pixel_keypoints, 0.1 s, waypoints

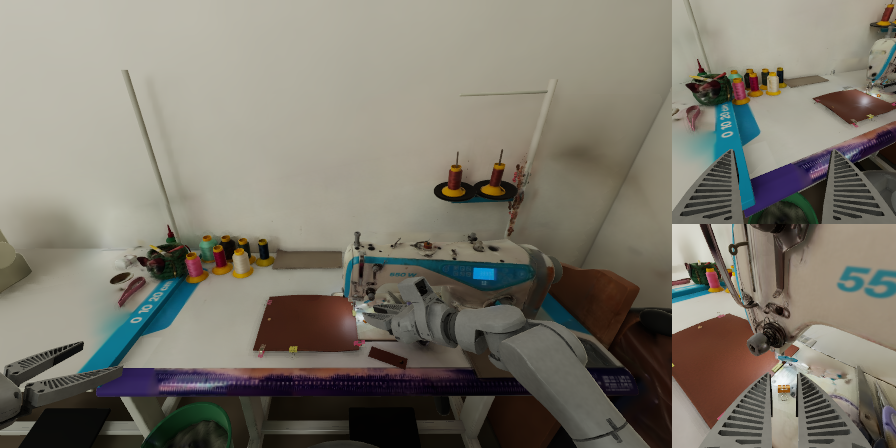R 96 235 717, -53 17 83, 78 -28 56, 32. L -467 263 527, 37 5 93, 91 18 -37, 119. Base. Camera 582, 0 -89 -45

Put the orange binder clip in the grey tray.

R565645513524644510540629515 L169749499284722501242683499 B500500500
